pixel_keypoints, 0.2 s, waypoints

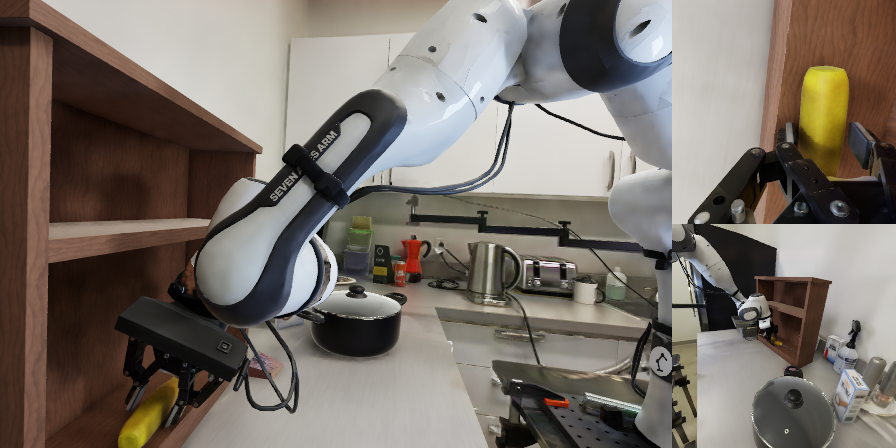R -248 251 440, -45 89 6, -89 -45 -9, 49. Camera 354, 5 -100 -4

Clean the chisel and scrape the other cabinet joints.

R363646504351776504300744504
